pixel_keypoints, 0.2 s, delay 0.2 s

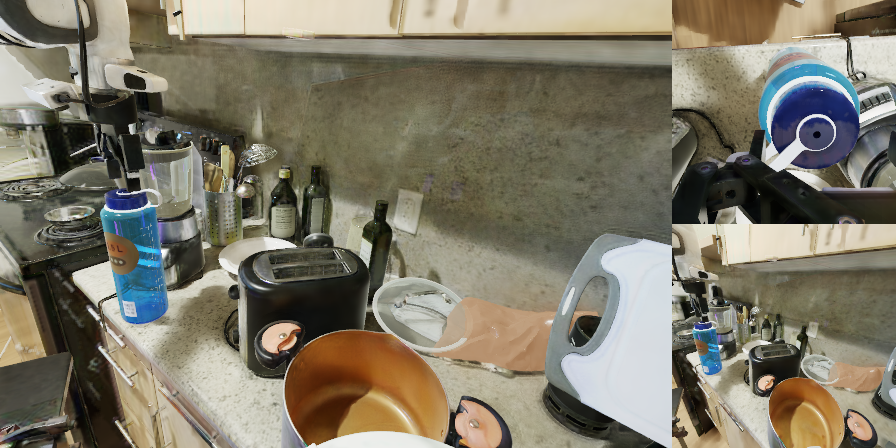R -401 -74 611, -10 91 39, -75 -33 57, 87. Camera 658, 9 -92 -39

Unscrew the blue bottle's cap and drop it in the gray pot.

R280364507304472505280448506
